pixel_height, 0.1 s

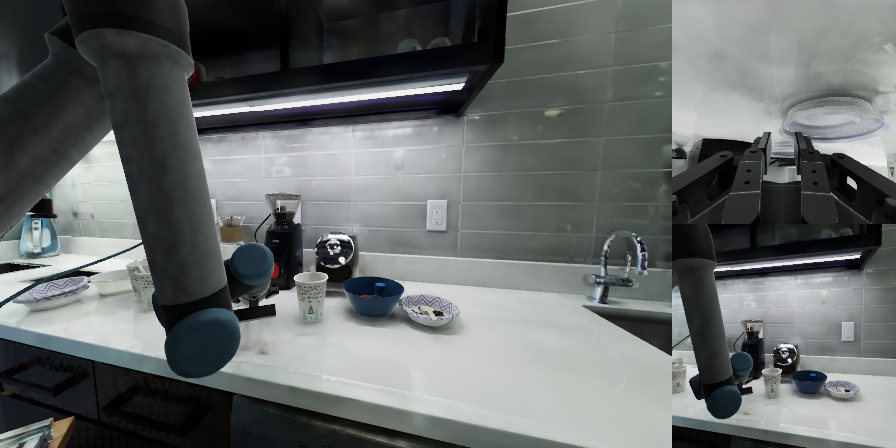R -236 275 632, -30 58 76, -93 0 -36, 22. Camera 310, 0 10 100, 100 0 0

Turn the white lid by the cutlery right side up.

R253299034500500500500
